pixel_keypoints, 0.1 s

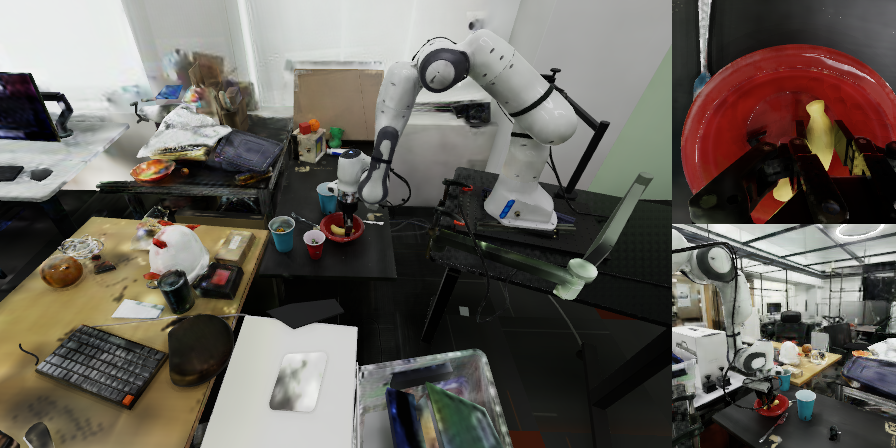R 44 28 1345, -1 76 65, 6 65 -76, 24. Camera 926, 0 -76 -64

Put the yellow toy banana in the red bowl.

R512475500511503504512518496
